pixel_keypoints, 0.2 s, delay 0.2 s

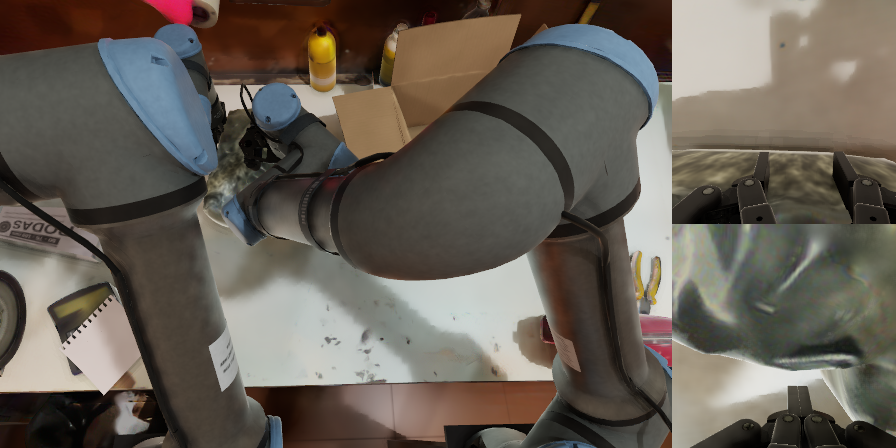R -70 -111 969, 8 24 97, 2 -97 24, 1. L -274 -174 1012, -1 44 90, 17 -88 44, 45. Camera 908, 2 -44 -90

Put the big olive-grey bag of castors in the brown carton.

R458397503467433503467424502 L372339500390372502381409499
